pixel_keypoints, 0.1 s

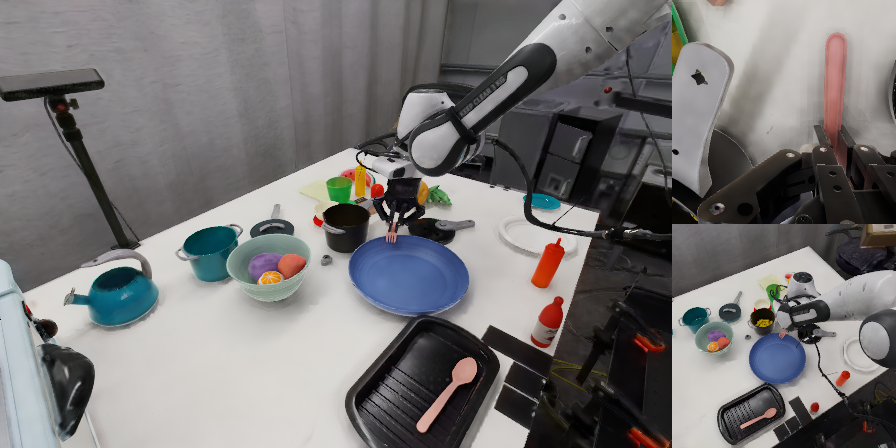R 147 17 859, -11 83 54, 97 22 -14, 11. Camera 496, -2 -85 -53

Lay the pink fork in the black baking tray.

R567450501553509501559511503
